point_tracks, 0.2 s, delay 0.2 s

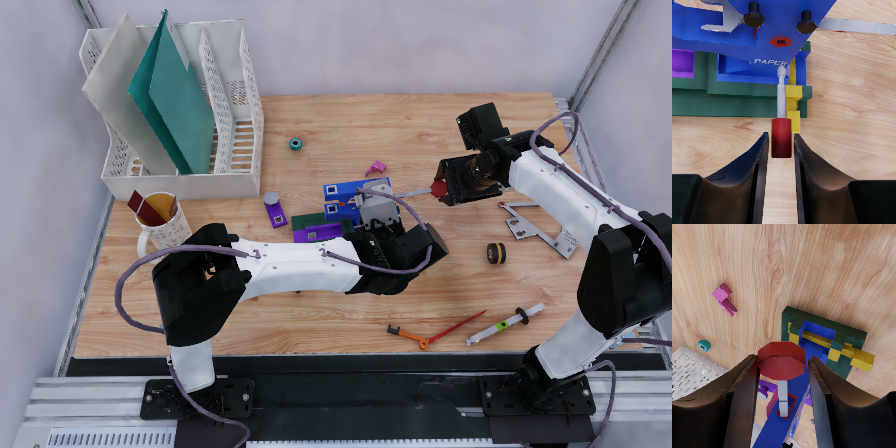R 215 -73 958, -2 9 100, 18 98 -9, 34. L 96 25 918, 2 -47 88, 96 -25 -15, 14. Camera 920, -1 -53 -85
0: (461.5, 175.7, 0.839)
1: (441.7, 174.2, 0.961)
2: (447.1, 200.6, 0.956)
10: (391.8, 272.3, 0.812)
11: (395.1, 235.0, 0.916)
12: (377.9, 239.3, 0.921)

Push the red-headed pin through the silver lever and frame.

0: (461.6, 163.2, 0.853)
1: (446.9, 191.2, 0.966)
2: (449.4, 199.9, 0.958)
10: (391.7, 272.3, 0.812)
11: (391.6, 235.9, 0.917)
12: (381.4, 238.5, 0.920)
